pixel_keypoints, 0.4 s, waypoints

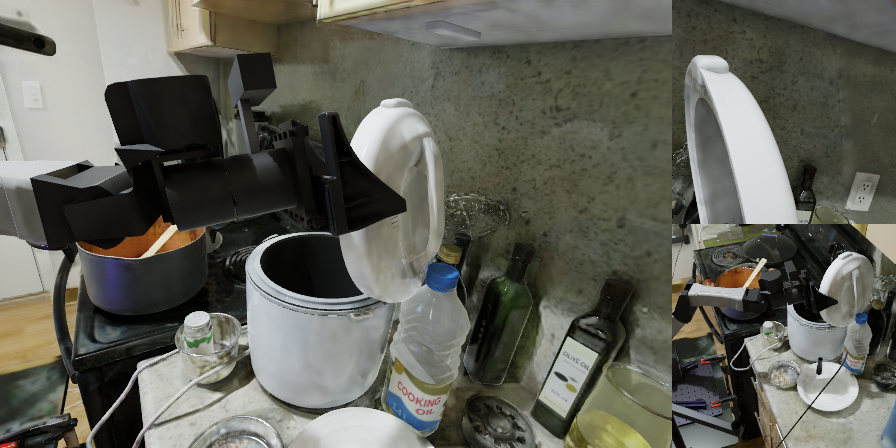R 43 -23 349, 91 -23 33, 38 18 -91, 74. Camera 433, 10 -92 -38

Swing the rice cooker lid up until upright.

R454550455541479456593527466
